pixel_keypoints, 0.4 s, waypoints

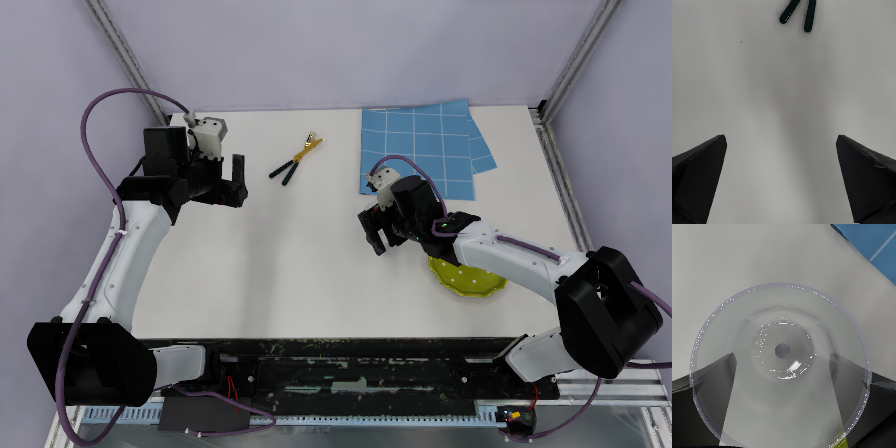R 106 8 871, -42 -17 89, 80 -54 28, 79. L -239 -78 809, 21 -28 94, 97 20 -16, 89. Camera 860, -3 -50 -87

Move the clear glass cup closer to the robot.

R564609421511618412534569423 L356464500
